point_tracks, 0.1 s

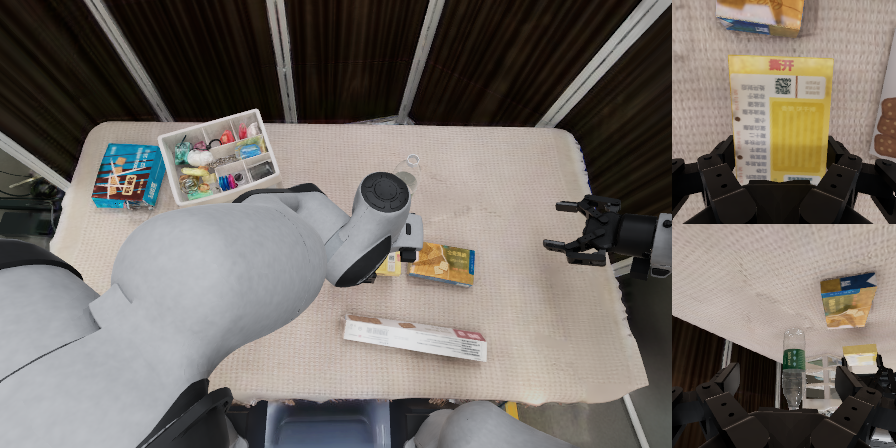R 441 2 732, -72 -15 68, -47 82 -33, 85. L 70 74 811, 0 36 93, -6 93 -36, 72. Camera 858, 1 -37 -93
0: (628.7, 234.6, 0.651)
1: (560.4, 204.2, 0.750)
2: (546.2, 246.5, 0.715)
10: (371.9, 239.4, 0.699)
11: (366.5, 277.0, 0.794)
12: (367.7, 237.5, 0.828)

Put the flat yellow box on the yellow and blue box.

0: (628.7, 234.6, 0.651)
1: (560.4, 204.2, 0.750)
2: (546.1, 246.5, 0.715)
10: (406.5, 236.5, 0.698)
11: (395.2, 271.6, 0.795)
12: (397.5, 238.4, 0.823)
